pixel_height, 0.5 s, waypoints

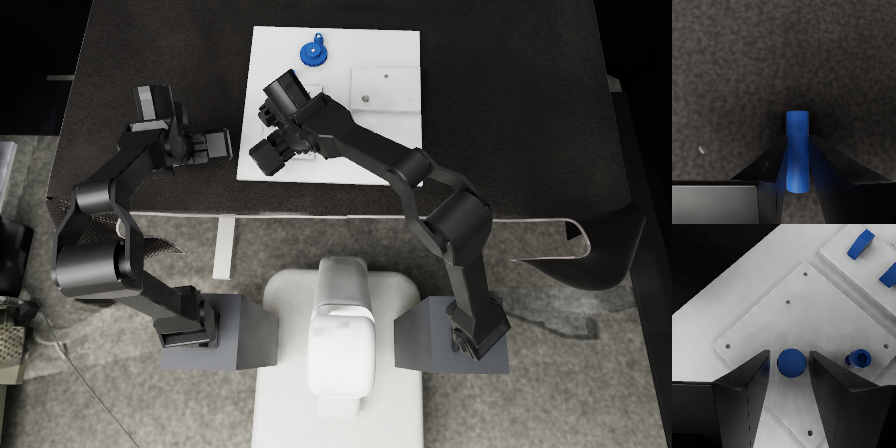R -102 794 429, -36 84 40, 75 1 66, 26. L -304 820 413, -6 89 44, 99 0 13, 12. Camera 838, 0 96 29, 100 0 0

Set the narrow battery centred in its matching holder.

R304130085500509500501 L184136080500500500495
